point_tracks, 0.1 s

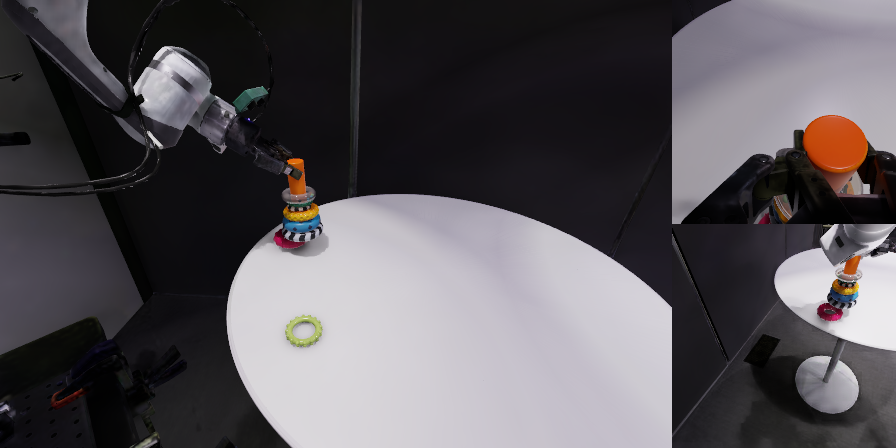R -88 -124 683, 84 49 25, -3 49 -87, 40. Camera 428, -2 -88 -48
0: (251.6, 141.9, 0.653)
1: (300.0, 166.7, 0.709)
2: (296.4, 175.1, 0.657)

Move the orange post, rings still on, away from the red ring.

0: (257.6, 141.5, 0.613)
1: (306.8, 172.5, 0.646)
2: (305.1, 175.5, 0.628)
